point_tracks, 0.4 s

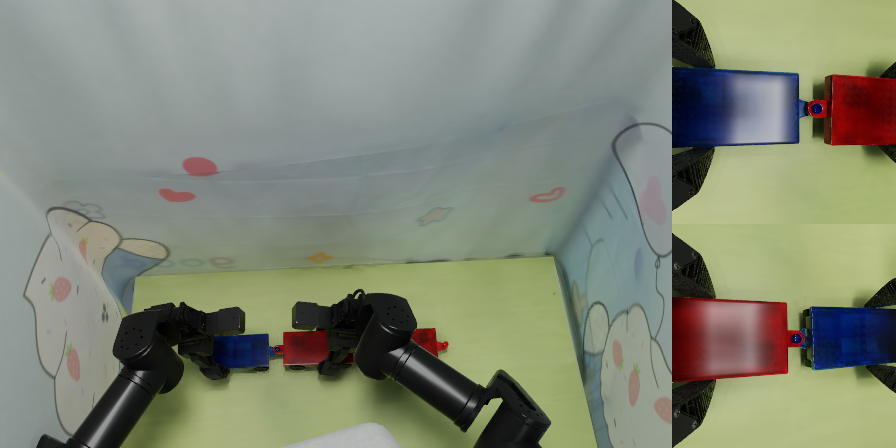R -39 277 1377, -39 44 81, -3 -88 47, 75. L -237 286 1377, 33 43 84, 5 88 -47, 74. Camera 1376, -2 -47 -88
0: (340.0, 333.4, 1.280)
1: (318.7, 371.2, 1.354)
2: (318.0, 328.9, 1.399)
10: (200.9, 338.8, 1.276)
11: (228.0, 374.8, 1.355)
12: (229.4, 333.0, 1.399)

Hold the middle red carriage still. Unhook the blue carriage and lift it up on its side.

0: (344.0, 332.2, 1.277)
1: (317.9, 366.4, 1.350)
2: (317.2, 331.0, 1.388)
10: (200.8, 338.7, 1.276)
11: (228.0, 371.6, 1.358)
12: (229.2, 335.9, 1.396)
